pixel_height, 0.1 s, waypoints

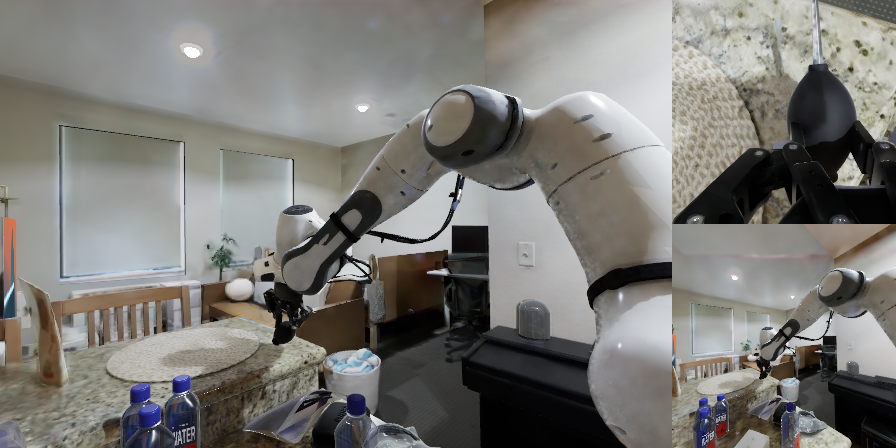R -139 266 872, -16 89 43, 87 33 -36, 38. Camera 458, 0 -1 100, 100 1 0

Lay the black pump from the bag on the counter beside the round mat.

R283332169500497499462
